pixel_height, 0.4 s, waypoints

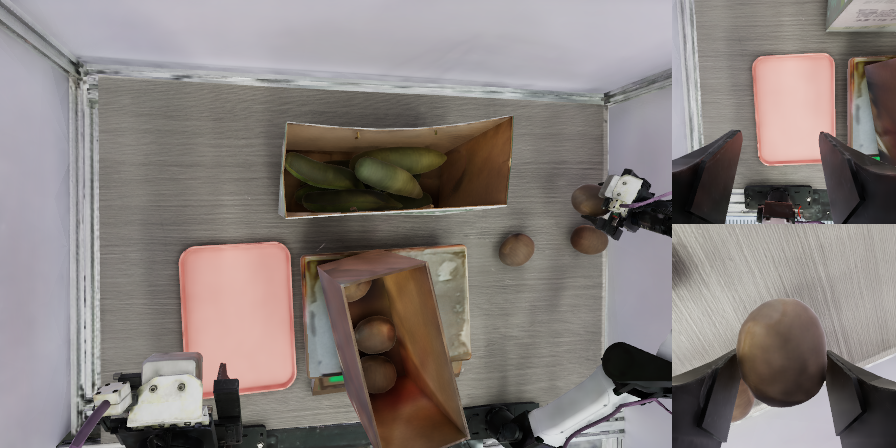R 657 732 36, -40 86 32, 35 -18 92, 65. L -85 472 -170, 0 75 66, 100 0 0, 65. Camera 852, 17 99 -1, 99 -17 0

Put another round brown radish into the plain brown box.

R597201126503499500460 L190373380500500500501
